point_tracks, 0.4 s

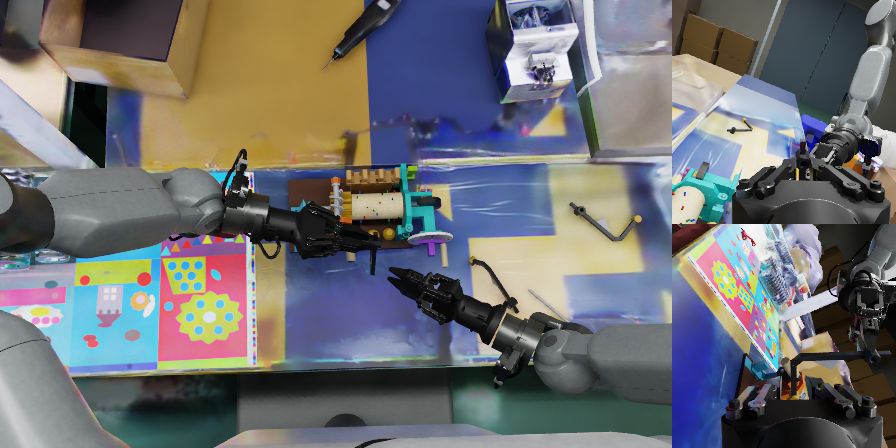R 100 89 999, -85 -40 33, 0 -64 -77, 29. L 56 29 922, 97 19 18, -3 77 -64, 16. Camera 1135, 0 -26 -96
0: (458.7, 307.2, 0.959)
1: (393.2, 283.8, 1.018)
2: (395.4, 267.6, 0.980)
10: (297.7, 228.1, 0.901)
11: (371.6, 251.4, 0.911)
12: (371.5, 233.5, 0.934)

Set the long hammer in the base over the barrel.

0: (454.3, 305.4, 0.961)
1: (389.5, 282.0, 1.021)
2: (391.3, 265.8, 0.982)
10: (297.5, 228.8, 0.903)
11: (371.2, 247.9, 0.918)
12: (371.1, 237.9, 0.931)
